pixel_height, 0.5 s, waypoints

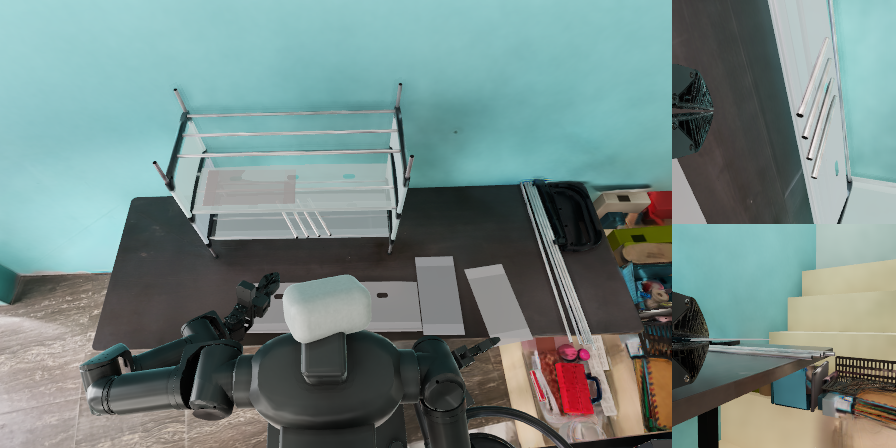R 489 1305 308, 91 6 41, -6 100 -3, 2. L -228 1247 513, 37 41 83, 91 0 -41, 0. Camera 1360, -2 87 50, 100 2 0

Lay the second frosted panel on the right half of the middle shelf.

R487336077499479502498 L276276112500500500500
